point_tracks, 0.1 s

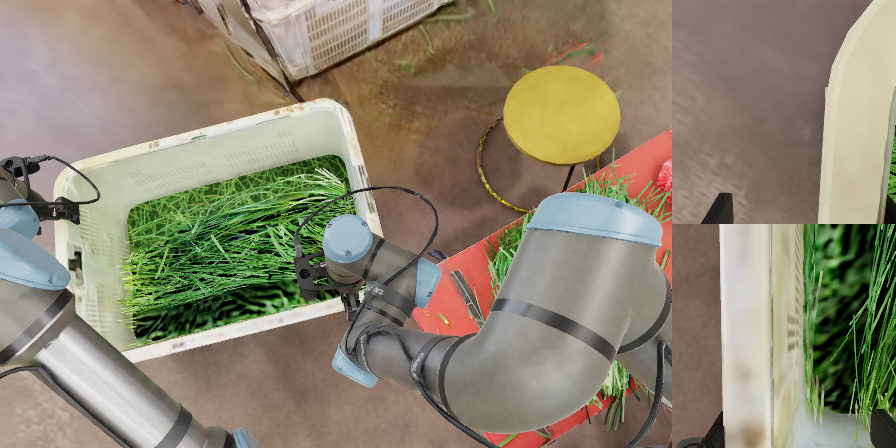R 18 134 1214, -2 36 93, -22 -91 35, 88. L -622 4 1344, 13 32 94, 97 -26 -4, 87. Camera 1496, -13 -32 -94
0: (347.0, 273.0, 1.103)
1: (351.2, 315.5, 1.196)
2: (339.2, 265.2, 1.233)
10: (26.6, 207.6, 1.231)
11: (81.9, 219.9, 1.342)
12: (36.8, 232.1, 1.346)

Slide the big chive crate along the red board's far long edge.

0: (347.7, 267.2, 1.101)
1: (352.0, 309.7, 1.195)
2: (339.7, 259.7, 1.232)
10: (26.6, 208.7, 1.230)
11: (82.0, 220.7, 1.341)
12: (36.8, 233.1, 1.345)
